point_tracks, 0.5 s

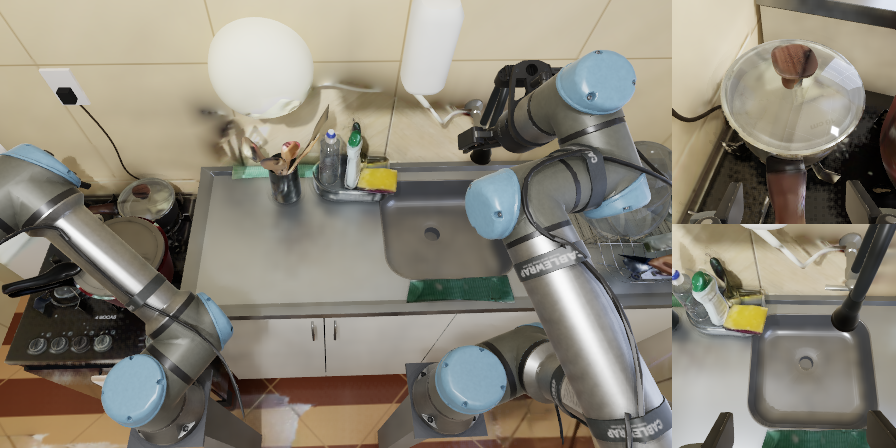R 290 -146 790, -5 5 100, 100 -5 5, 88. L -771 -89 1287, 60 25 76, 32 80 -51, 70. Camera 1219, 1 -54 -84
0: (518.7, 130.3, 0.670)
1: (460.2, 148.6, 0.787)
2: (515.2, 146.6, 0.793)
10: (44.7, 183.0, 1.196)
11: (88.7, 206.7, 1.264)
12: (88.2, 184.6, 1.310)

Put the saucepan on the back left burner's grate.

10: (31.5, 177.1, 1.160)
11: (77.2, 202.1, 1.230)
12: (77.0, 179.5, 1.276)
